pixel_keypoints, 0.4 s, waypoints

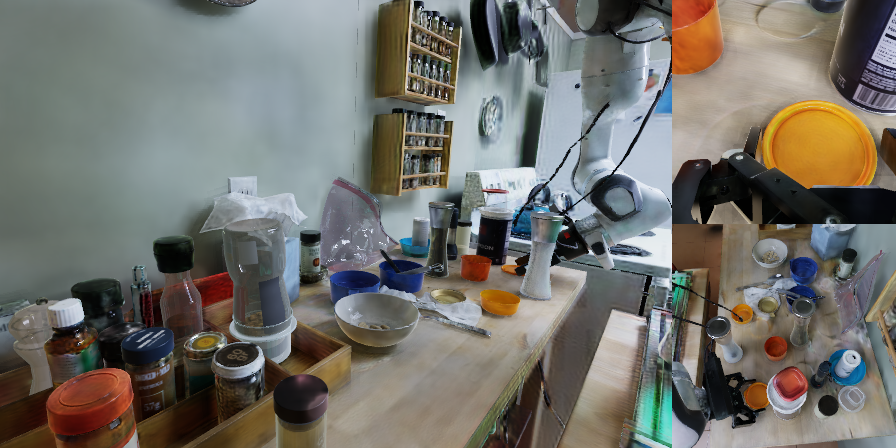R 491 120 953, -72 50 48, 46 -17 87, 87. Camera 314, 2 -98 -21

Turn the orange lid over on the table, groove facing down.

R724534497678569520679561477
